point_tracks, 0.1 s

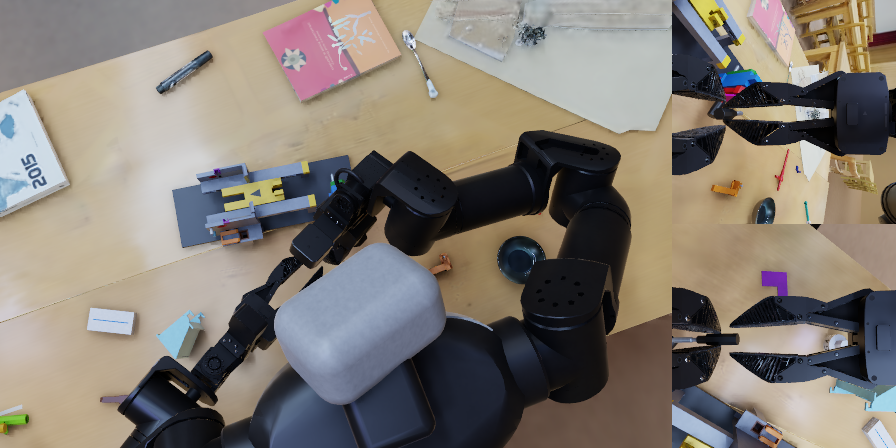R -22 51 1254, -26 43 86, -75 -65 10, 11. L -42 72 1246, 61 -63 48, 75 66 -9, 24. Camera 1403, 0 -16 -99
0: (341.8, 223.7, 1.150)
1: (330.2, 259.8, 1.252)
2: (316.6, 247.8, 1.255)
10: (265.6, 314.1, 1.188)
11: (321.2, 274.5, 1.244)
12: (302.2, 257.5, 1.248)

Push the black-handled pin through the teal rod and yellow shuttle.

0: (341.7, 223.5, 1.150)
1: (327.7, 257.5, 1.253)
2: (319.0, 249.9, 1.255)
10: (266.4, 313.1, 1.188)
11: (316.9, 269.0, 1.245)
12: (308.2, 261.2, 1.247)
